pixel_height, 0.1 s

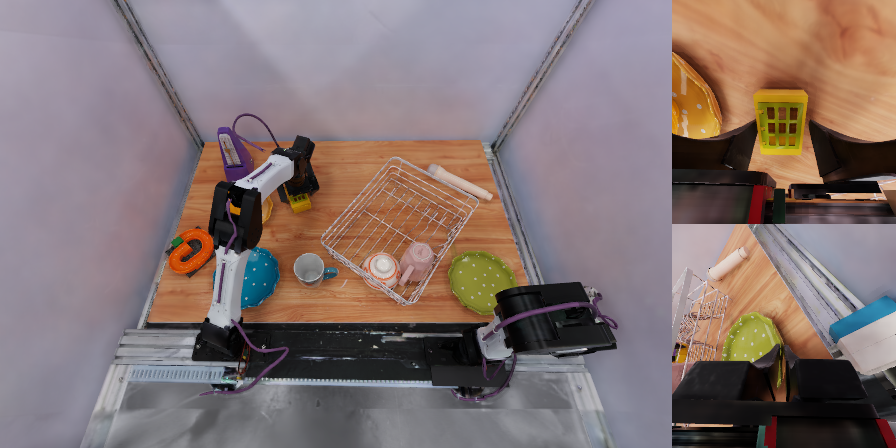R 504 824 259, 18 40 90, 73 55 -39, 10. L -144 831 606, -16 91 39, 93 1 37, 80. Camera 855, -1 86 51, 100 2 0

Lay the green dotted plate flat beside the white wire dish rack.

R518290037500499499544 L298195024500500500457
